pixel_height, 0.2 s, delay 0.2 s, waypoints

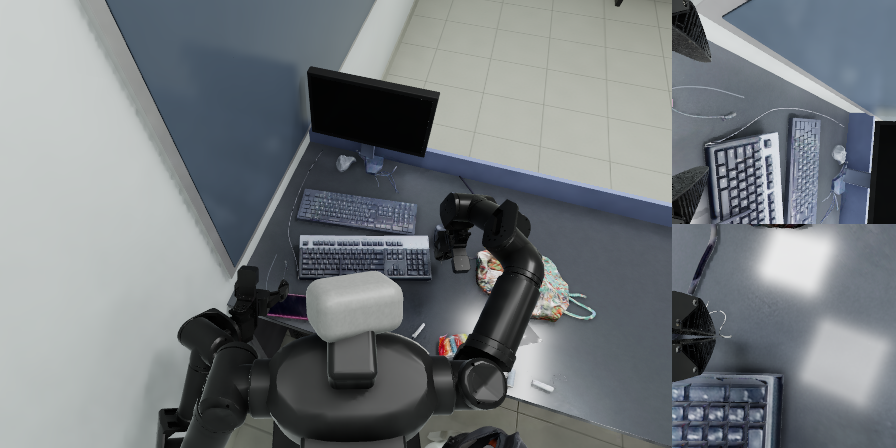R 349 1264 680, 0 100 9, -100 0 -4, 1. L -220 1118 541, 11 58 81, 99 0 -13, 92. Camera 1302, -1 84 55, 100 1 0

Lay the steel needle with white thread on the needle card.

R437279058500501500499
